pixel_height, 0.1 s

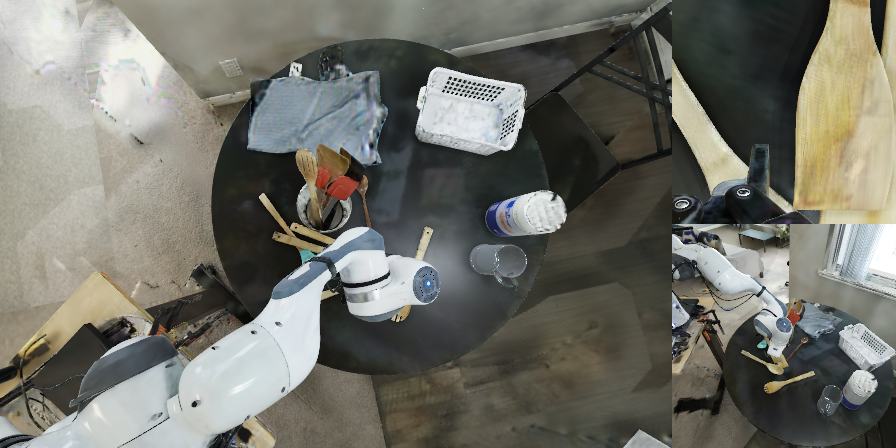R 64 935 -40, -31 95 8, 25 0 97, 74. Camera 1005, 0 100 8, 100 0 0

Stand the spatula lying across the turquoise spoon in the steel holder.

R359260041503505502501
